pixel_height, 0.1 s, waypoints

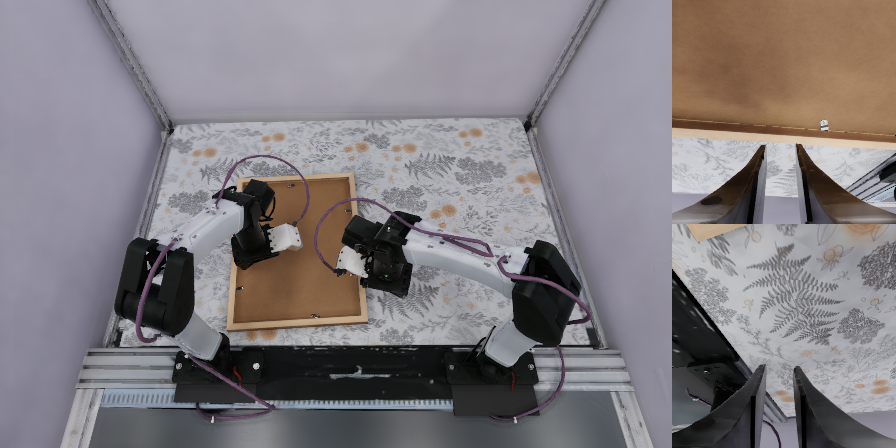R 125 854 310, 1 100 -1, 24 1 97, 21. L -238 899 400, 1 100 -1, 24 -2 -97, 21. Camera 959, -2 87 49, 100 2 0

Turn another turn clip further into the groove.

R399289105501500499499 L240284044501501504501
